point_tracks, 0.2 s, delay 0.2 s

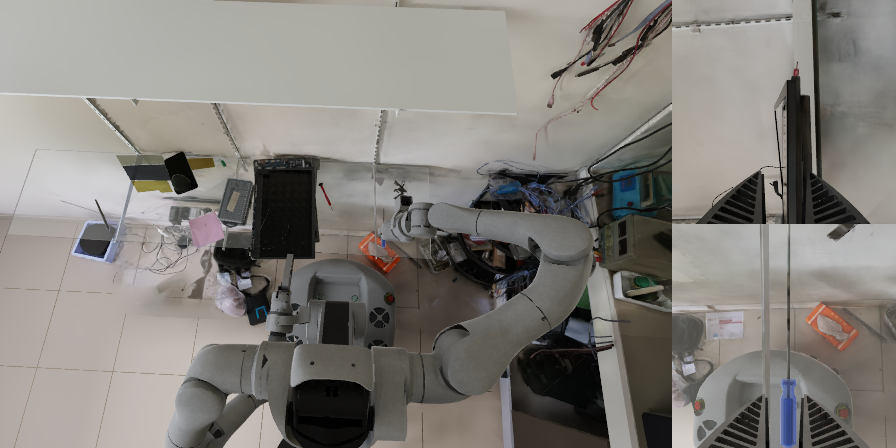R 168 37 1286, -16 15 98, 98 10 15, 25. L -154 120 1269, 11 -94 32, -4 32 95, 30. Camera 1269, 0 -32 -95
0: (396.5, 230.3, 1.169)
1: (379.0, 234.3, 1.283)
2: (391.6, 235.6, 1.290)
10: (284.7, 295.3, 1.230)
11: (290.8, 261.3, 1.292)
12: (289.7, 257.9, 1.245)

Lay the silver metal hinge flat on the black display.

0: (397.8, 220.2, 1.147)
1: (376.3, 221.6, 1.263)
2: (401.0, 226.4, 1.270)
10: (278.1, 308.1, 1.212)
11: (284.6, 273.0, 1.275)
12: (283.1, 269.9, 1.226)
